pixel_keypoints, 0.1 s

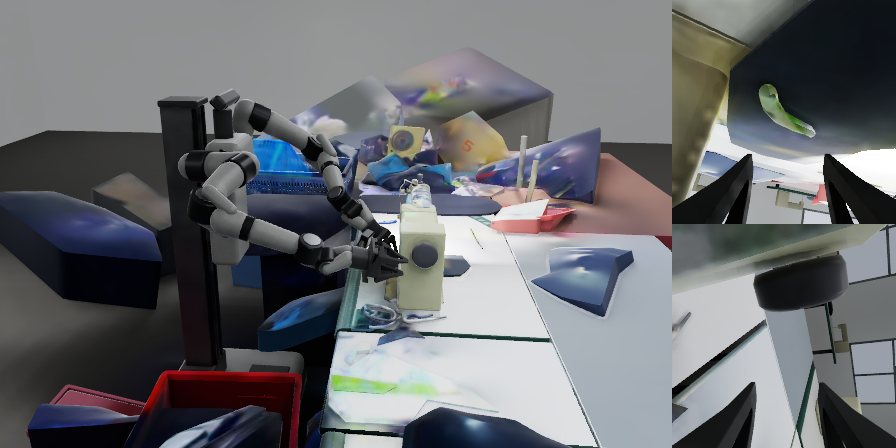R 166 108 1505, 97 19 13, 23 -80 -56, 39. L 178 94 1860, 63 70 32, -31 -16 94, 44. Camera 788, 0 -94 -34

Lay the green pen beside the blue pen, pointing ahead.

R521551501559582499566569502 L534505501552542503561549498
